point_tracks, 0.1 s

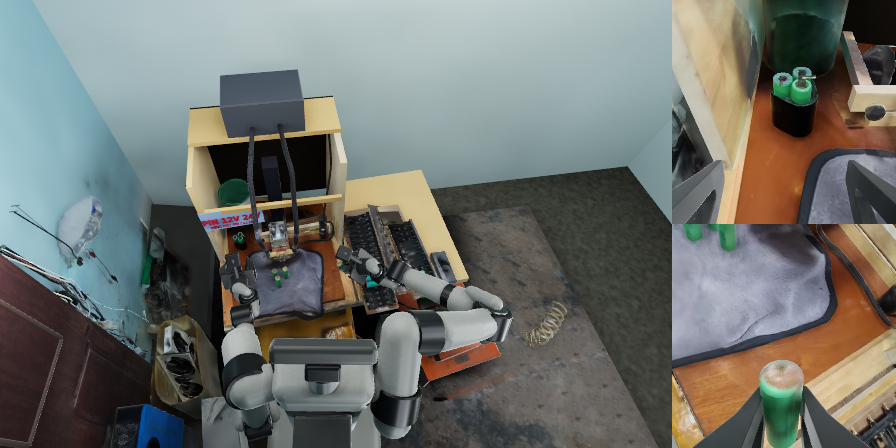R 24 142 1316, -65 8 75, 34 -86 39, 18. L -336 129 1352, -23 -58 78, 97 -18 15, 65. Camera 1291, 2 -56 -83
0: (369.2, 266.7, 1.226)
1: (341.4, 272.0, 1.309)
2: (345.2, 261.7, 1.323)
10: (239.0, 286.5, 1.258)
11: (250.2, 259.3, 1.359)
12: (225.0, 264.3, 1.346)

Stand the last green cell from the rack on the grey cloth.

0: (358.2, 276.6, 1.230)
1: (329.0, 273.8, 1.308)
2: (331.7, 268.7, 1.316)
10: (239.0, 286.5, 1.258)
11: (250.2, 259.3, 1.359)
12: (224.9, 264.3, 1.346)
